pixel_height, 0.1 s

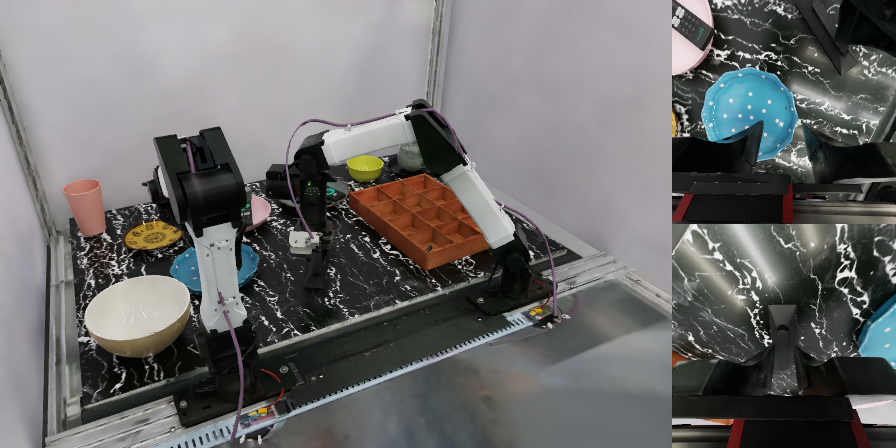R -48 652 960, -2 98 -22, -100 0 9, 28. L -230 623 923, 48 71 51, 74 -2 -67, 61. Camera 705, 0 51 86, 100 0 0

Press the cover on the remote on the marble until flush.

R316260052507502499500 L229256082500500500501
